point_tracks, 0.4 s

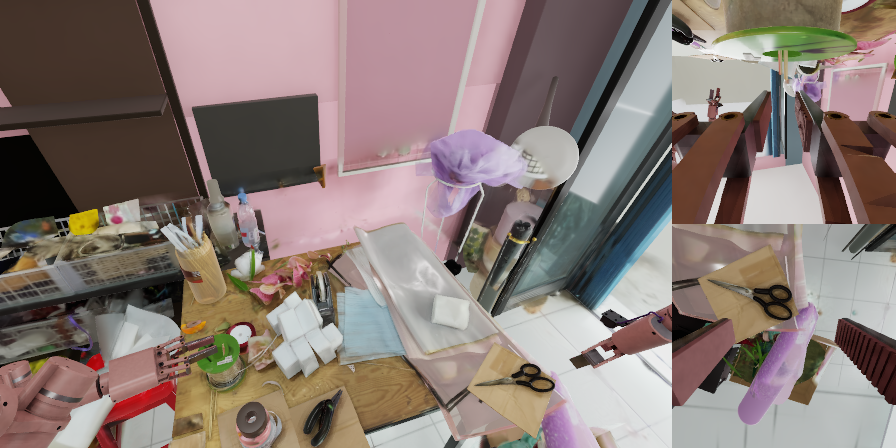R 524 273 665, -10 61 79, 91 -25 32, 81. L -291 280 734, 87 -21 45, -49 -55 68, 22. Base. Camera 823, 0 -78 -63
0: (637.0, 336.3, 0.570)
1: (571.7, 364.8, 0.649)
2: (603.9, 346.2, 0.681)
10: (149.9, 367.6, 0.679)
11: (207.0, 338.7, 0.748)
12: (211.1, 353.3, 0.720)
base: (0.000, 0.000, 0.000)

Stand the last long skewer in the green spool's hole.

0: (637.2, 336.3, 0.570)
1: (571.7, 364.9, 0.649)
2: (604.1, 346.2, 0.681)
10: (120.2, 370.0, 0.638)
11: (182.0, 331.2, 0.724)
12: (188.9, 364.7, 0.662)
